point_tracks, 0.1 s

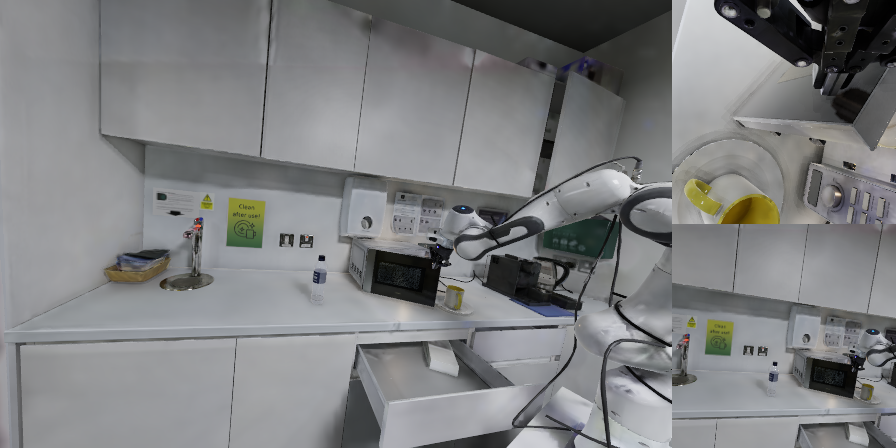R 477 203 1023, -1 76 65, -31 -62 72, 0. Camera 466, 11 -99 -10
0: (443.3, 249.0, 0.946)
1: (436.2, 267.7, 1.016)
2: (433.5, 264.6, 1.030)

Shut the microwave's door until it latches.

0: (441.4, 247.0, 0.987)
1: (433.0, 264.9, 1.058)
2: (430.7, 261.8, 1.073)
